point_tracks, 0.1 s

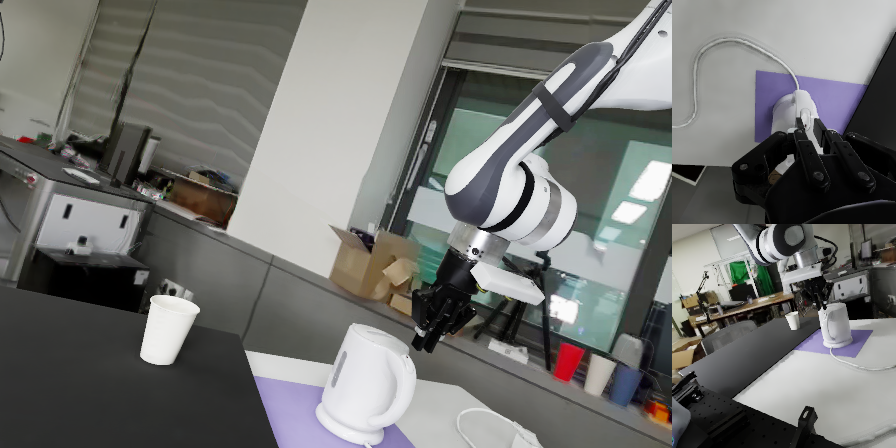R 150 202 729, -41 89 18, -82 -28 -50, 21. Camera 367, 33 -94 -1
0: (457.0, 281.5, 0.708)
1: (432.8, 344.8, 0.739)
2: (415.6, 341.4, 0.719)

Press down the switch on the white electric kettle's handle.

0: (478.6, 243.4, 0.688)
1: (461.9, 313.1, 0.727)
2: (427.4, 304.0, 0.686)
